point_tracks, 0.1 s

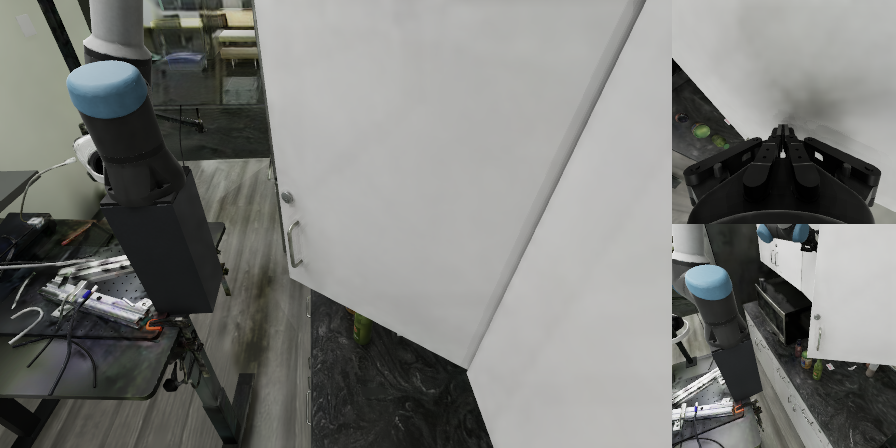R 136 -351 811, 65 73 21, 53 -23 -82, 1. Camera 1037, 0 -77 -64
0: (361.7, 32.3, 0.785)
1: (390.9, 78.1, 0.819)
2: (396.8, 72.9, 0.802)

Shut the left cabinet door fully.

0: (366.3, 33.0, 0.785)
1: (395.0, 79.0, 0.819)
2: (400.7, 74.2, 0.802)
